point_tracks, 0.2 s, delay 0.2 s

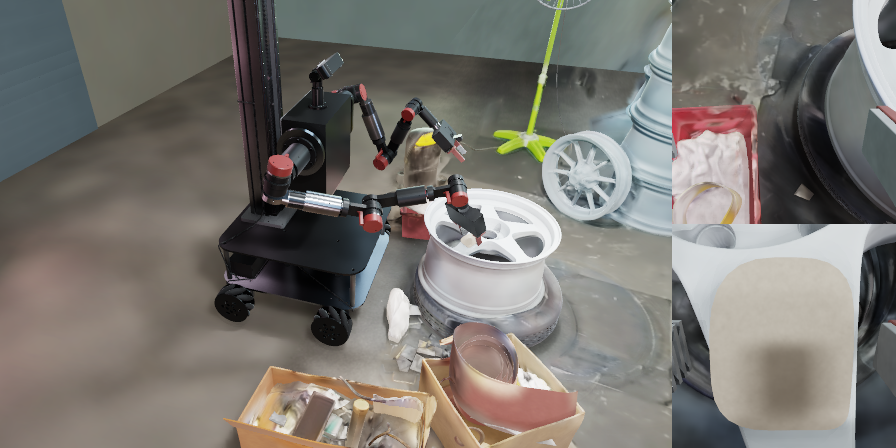R 489 45 1833, 36 62 70, 54 48 -70, 70. L 531 -291 2133, 70 69 21, -28 53 -80, 70. Base. Camera 1467, 0 -83 -56
0: (465.3, 215.5, 1.749)
1: (462.3, 230.5, 1.865)
2: (480.3, 242.7, 1.802)
10: (443.4, 134.3, 2.108)
11: (461.1, 159.6, 2.097)
12: (462.9, 150.5, 2.169)
base: (0.000, 0.000, 0.000)

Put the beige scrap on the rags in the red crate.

0: (465.4, 211.8, 1.734)
1: (463.2, 226.9, 1.849)
2: (481.3, 239.0, 1.786)
10: (443.4, 134.3, 2.108)
11: (461.1, 159.5, 2.097)
12: (462.9, 150.4, 2.169)
